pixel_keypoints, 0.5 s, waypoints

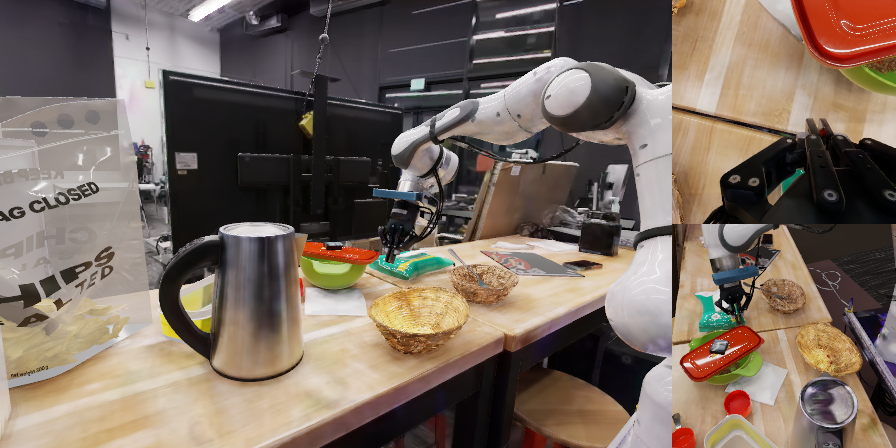R 152 96 943, -33 93 -16, -73 -14 66, 7. Camera 323, 4 -98 -17

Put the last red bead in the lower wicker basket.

R568486494559547498553545492
